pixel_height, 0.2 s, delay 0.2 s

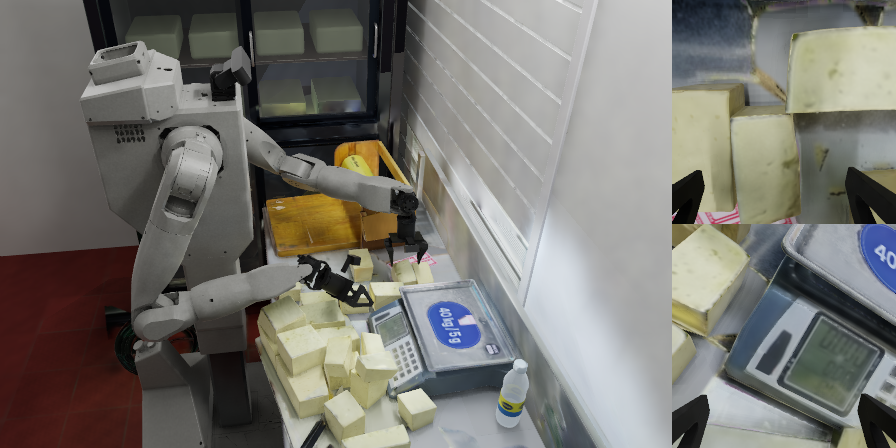R 75 1172 1320, 75 64 14, 46 -36 -81, 89. L 223 1183 1514, 1 98 -20, -100 -1 -10, 85. Camera 1306, 0 56 83, 100 0 0

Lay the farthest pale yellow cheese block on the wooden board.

R361300132 L417268119496501500495
